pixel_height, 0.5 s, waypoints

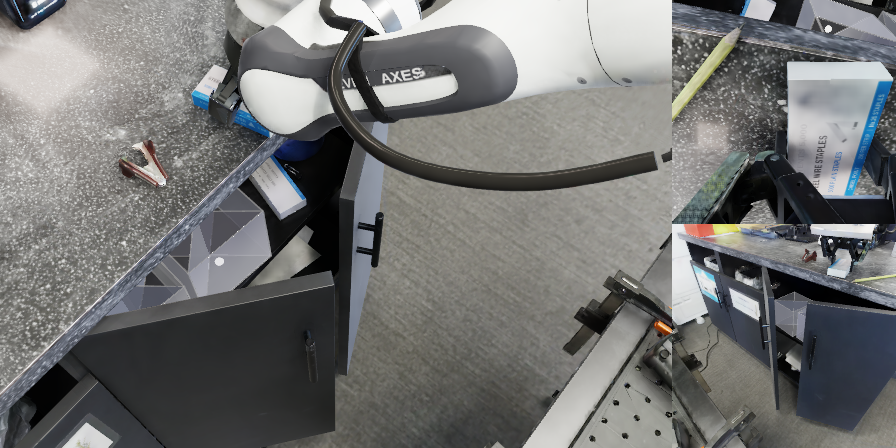R -120 706 565, -29 95 16, -47 0 -88, 53. Camera 719, 0 88 48, 100 0 0

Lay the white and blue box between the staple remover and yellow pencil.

R240100012500500499516
